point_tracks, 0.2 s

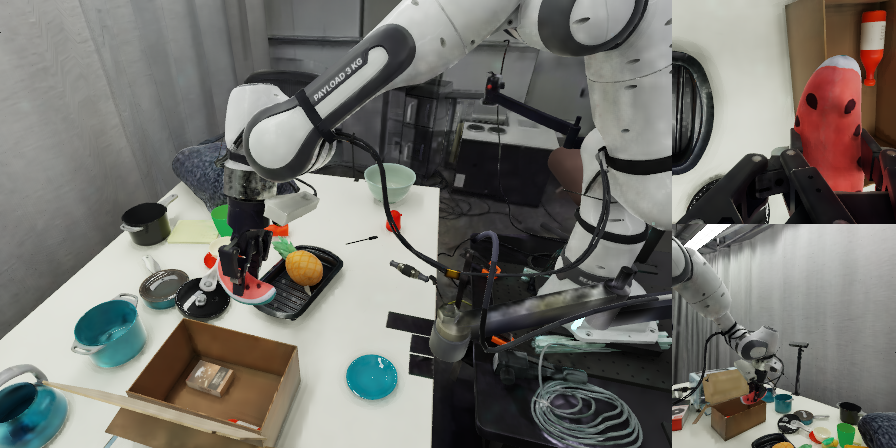R -165 111 702, -11 96 27, -34 22 -91, 43. Camera 686, 0 -81 -58
0: (248.8, 221.9, 0.670)
1: (255.0, 278.7, 0.731)
2: (236.1, 291.4, 0.674)

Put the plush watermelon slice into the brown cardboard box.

0: (223.8, 238.3, 0.644)
1: (224.7, 301.3, 0.684)
2: (216.8, 306.4, 0.662)
